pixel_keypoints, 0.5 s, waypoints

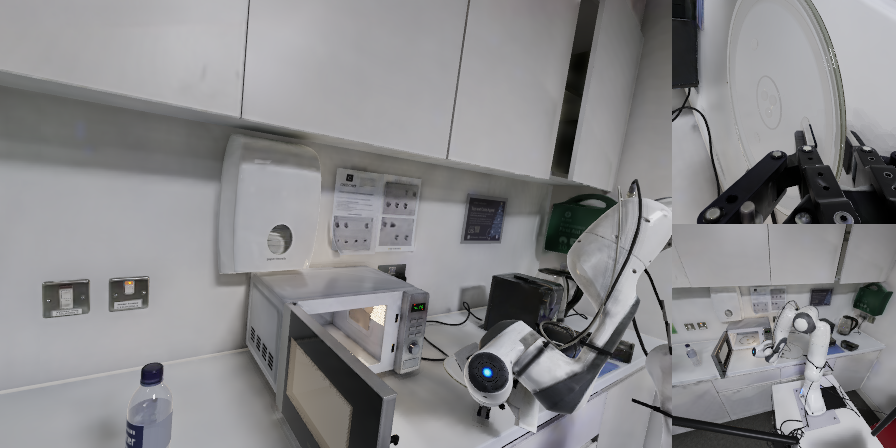R 401 448 861, 36 51 78, -36 85 -39, 22. Camera 520, 10 -99 -11

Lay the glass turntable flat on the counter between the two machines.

R649745453651737461648768457
